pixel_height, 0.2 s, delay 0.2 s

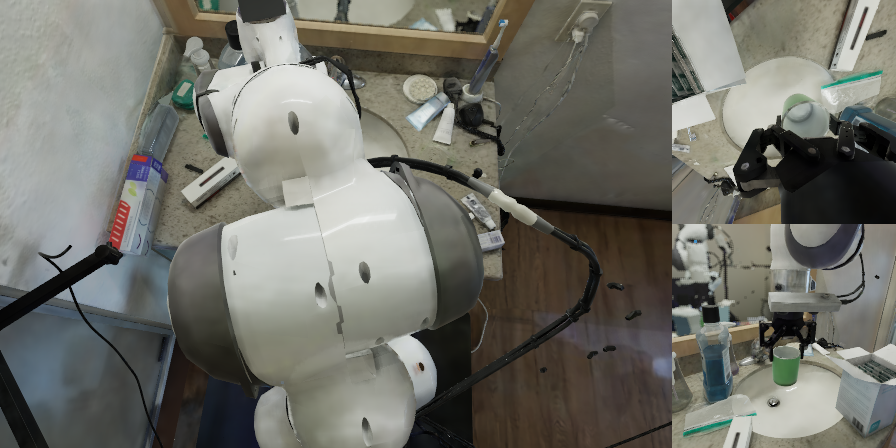R -91 767 470, 1 100 1, -83 0 56, 77. Camera 909, 1 94 33, 100 -1 0

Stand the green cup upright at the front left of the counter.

R262146134498505501487
